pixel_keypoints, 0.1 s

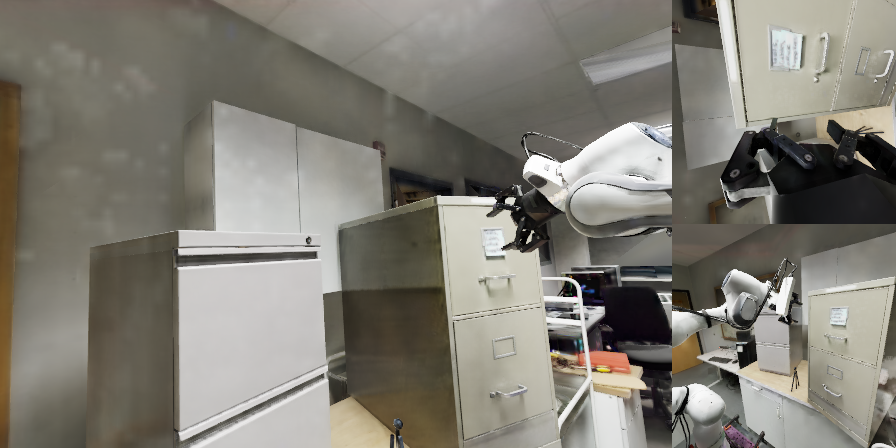R 391 21 798, -34 48 81, 19 88 -44, 82. Camera 620, -5 -99 10

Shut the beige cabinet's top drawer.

done
